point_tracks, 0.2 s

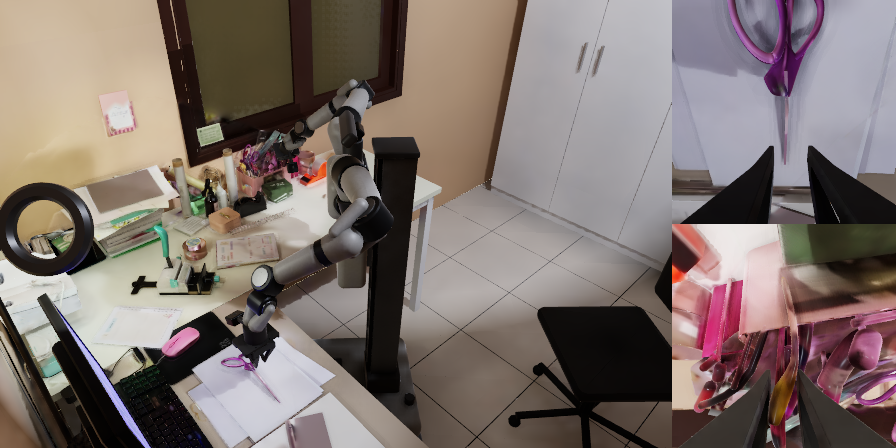R -230 -283 2129, -29 31 91, -91 22 -36, 19. L -198 353 1284, 0 82 57, 73 -39 56, 24. Base. Camera 1111, 0 -83 -56
0: (287.8, 145.2, 2.020)
1: (286.5, 157.1, 2.136)
2: (277.8, 158.6, 2.122)
10: (254.7, 328.3, 1.215)
11: (266.0, 356.3, 1.296)
12: (251.9, 365.7, 1.271)
base: (0.000, 0.000, 0.000)

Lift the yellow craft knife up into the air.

0: (288.1, 145.4, 2.020)
1: (286.0, 157.4, 2.135)
2: (278.9, 158.7, 2.123)
10: (254.7, 328.3, 1.215)
11: (266.3, 356.2, 1.297)
12: (251.6, 365.9, 1.271)
